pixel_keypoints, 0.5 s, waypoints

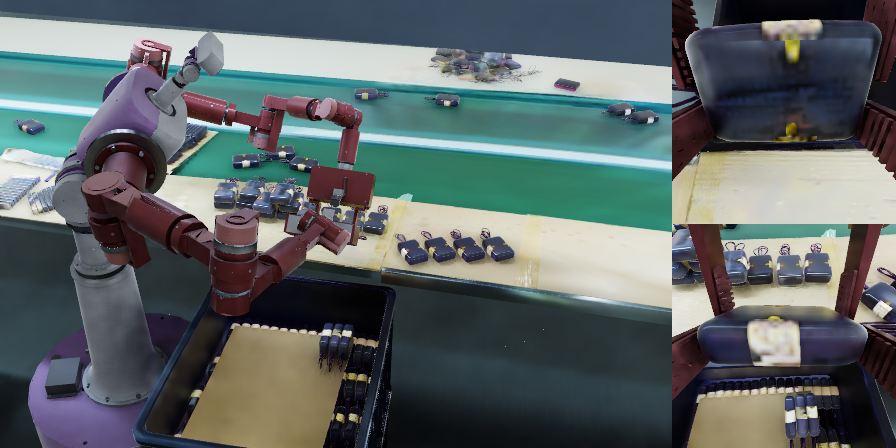R -13 27 1811, 16 11 98, 97 16 -17, 92. L -7 20 1845, -18 98 -9, -97 -16 20, 87. Camera 1173, 0 -83 -56

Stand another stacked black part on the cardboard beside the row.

R486509501482513498508520503 L505443499484509496509515501
